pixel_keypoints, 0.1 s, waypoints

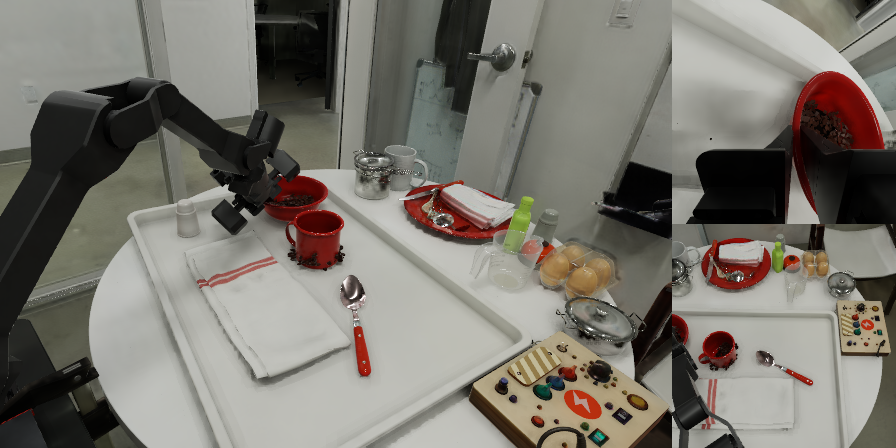R -156 -46 881, -6 23 97, 68 -70 21, 4. Camera 461, 5 -86 -50

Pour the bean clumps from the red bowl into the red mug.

R419441502418481498434458504
